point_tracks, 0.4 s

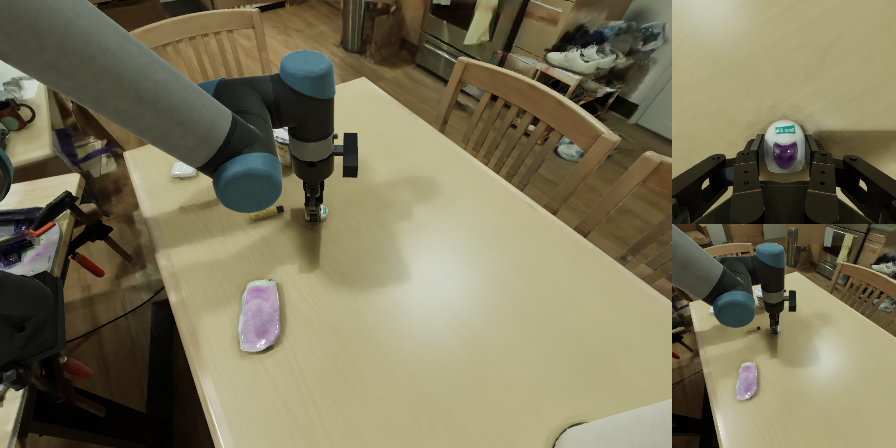R -42 -33 676, -1 63 78, -3 78 -63, 36. Camera 530, 0 -63 -78
0: (313.4, 163.6, 0.583)
1: (316.8, 198.4, 0.693)
2: (315.0, 218.5, 0.658)

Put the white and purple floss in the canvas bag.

0: (303.2, 96.6, 0.548)
1: (308.1, 150.1, 0.648)
2: (307.4, 156.6, 0.635)
